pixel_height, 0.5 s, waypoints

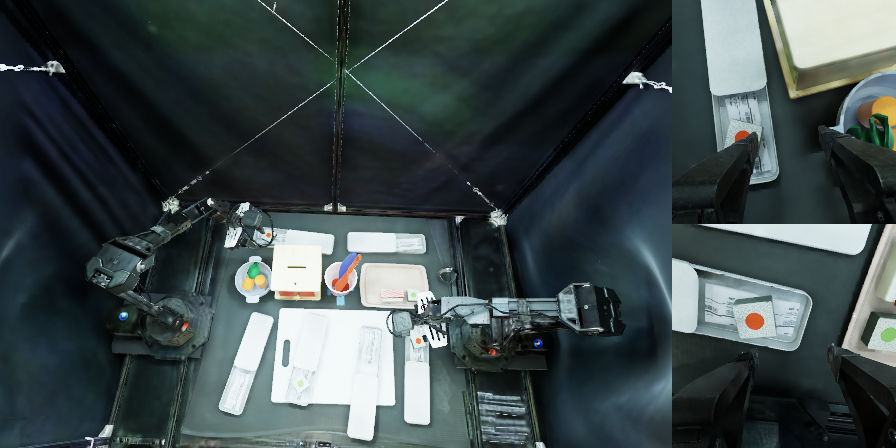R 277 1146 216, -10 99 -1, -18 0 98, 51. L -223 1130 484, 59 79 -13, -21 -1 -98, 47. Camera 1234, 2 90 43, 100 -2 0

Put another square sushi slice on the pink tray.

R422336085499494504501 L265231092495522486501
